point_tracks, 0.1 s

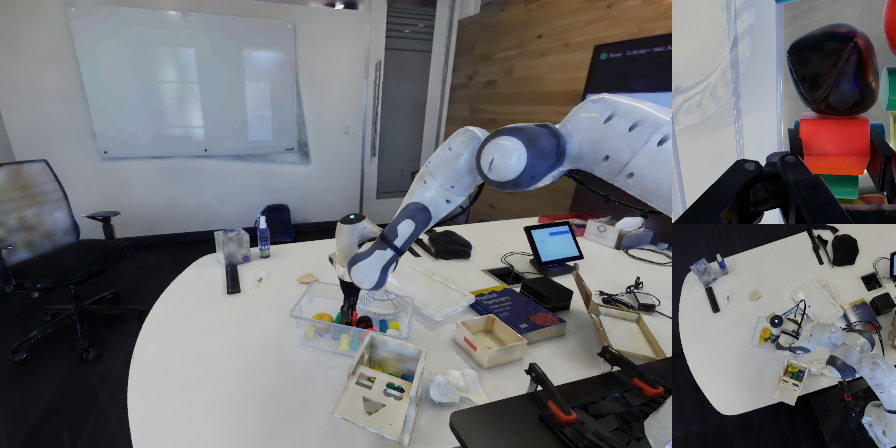R 46 285 1005, 2 87 49, -29 47 -83, 42. Camera 664, 2 -94 -35
0: (350.9, 286.4, 0.947)
1: (353.4, 309.8, 1.031)
2: (348.3, 324.1, 0.980)

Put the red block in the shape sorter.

0: (351.5, 285.5, 0.944)
1: (352.5, 313.8, 1.011)
2: (350.6, 318.9, 0.993)
